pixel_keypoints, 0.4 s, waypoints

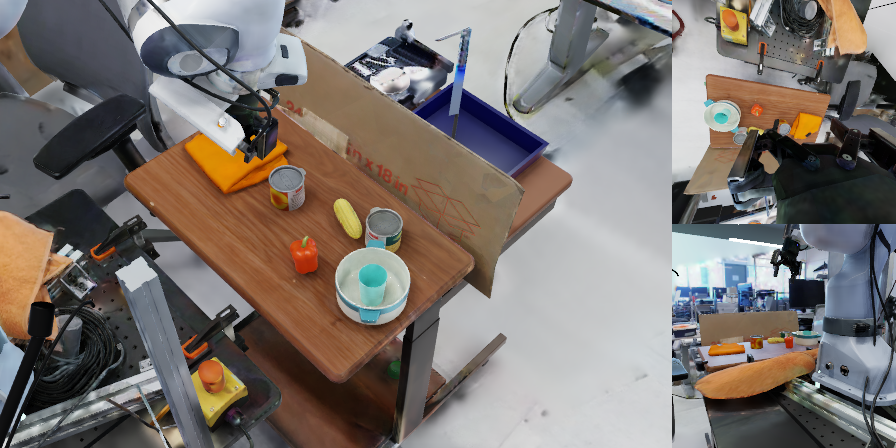R -162 -121 1188, -21 46 86, -80 -59 12, 88. Camera 1175, 0 -62 -78

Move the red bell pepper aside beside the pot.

R413328527432435519383366529
